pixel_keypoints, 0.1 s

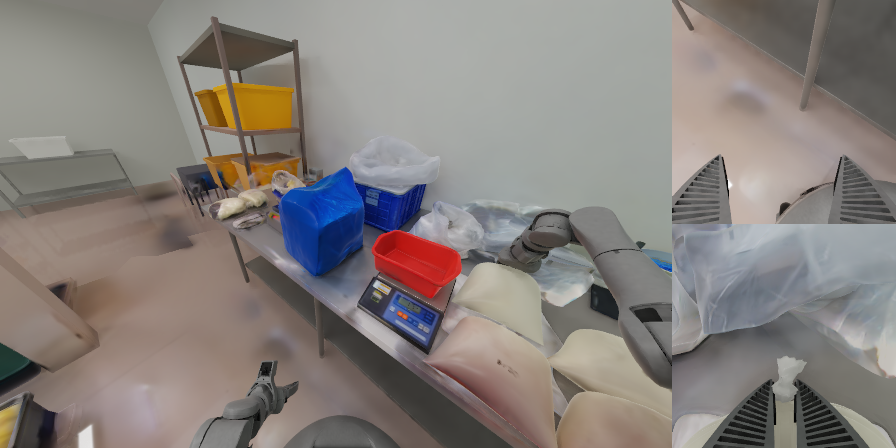R 669 190 746, 33 54 77, 75 35 -56, 21. L -206 584 683, 0 48 87, 100 1 0, 119. Base. Camera 623, 0 -86 -51

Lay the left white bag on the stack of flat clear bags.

R680555498663570492672576501 L434754500 B500500500
